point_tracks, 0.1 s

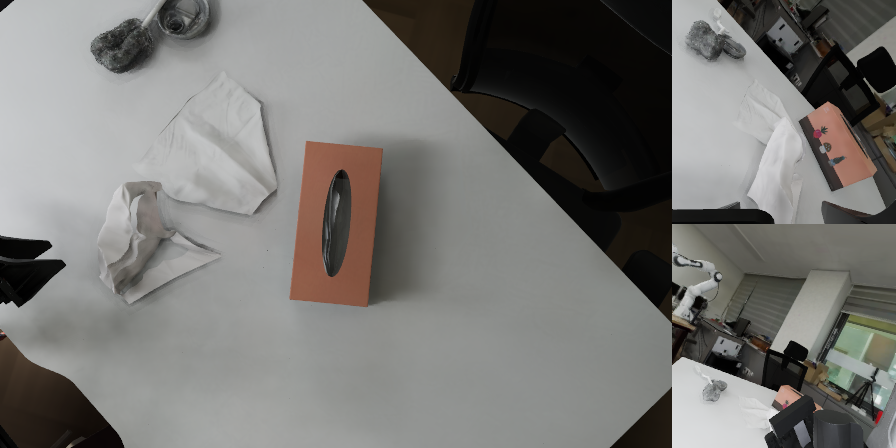R -423 49 1115, 76 -60 27, 55 34 -77, 74. Camera 1220, 0 -10 -100
0: (-21.7, 308.3, 1.082)
1: (42.2, 245.9, 1.151)
2: (58.3, 269.7, 1.079)

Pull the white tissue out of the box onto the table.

0: (-33.3, 316.5, 1.063)
1: (34.9, 255.0, 1.133)
2: (49.2, 279.2, 1.060)
